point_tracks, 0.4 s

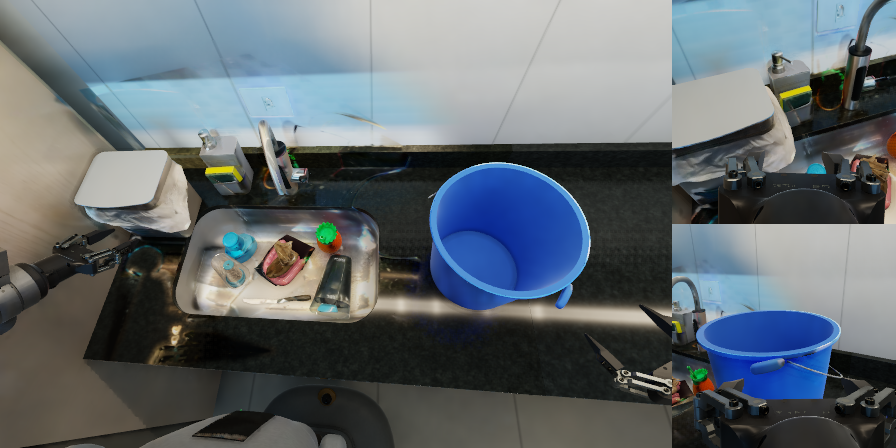R 438 151 526, -36 -64 68, 91 -40 11, 103. L -455 26 709, 30 -38 87, 93 33 -18, 63. Camera 842, -10 -45 -89
0: (695.3, 393.7, 0.444)
1: (579.8, 336.3, 0.520)
2: (643.5, 302.5, 0.533)
10: (66.3, 263.7, 0.604)
11: (139.2, 243.0, 0.702)
12: (107.4, 229.9, 0.716)

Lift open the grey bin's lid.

10: (67.8, 251.3, 0.612)
11: (129.7, 234.5, 0.724)
12: (107.1, 221.0, 0.722)
